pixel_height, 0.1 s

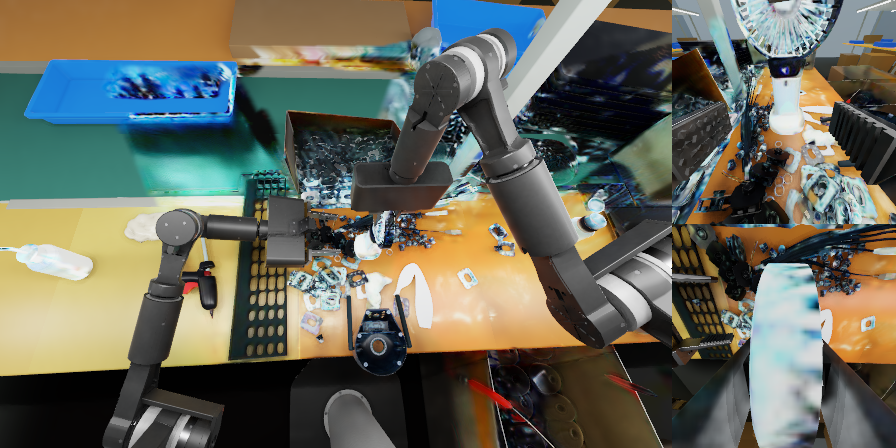R 121 481 215, 1 100 -8, 100 0 6, 24. L 24 559 209, 96 26 5, 5 1 -100, 75. Camera 735, 5 92 39, 100 -6 0

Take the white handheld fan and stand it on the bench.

R382219257500500501476 L333234176500500500501
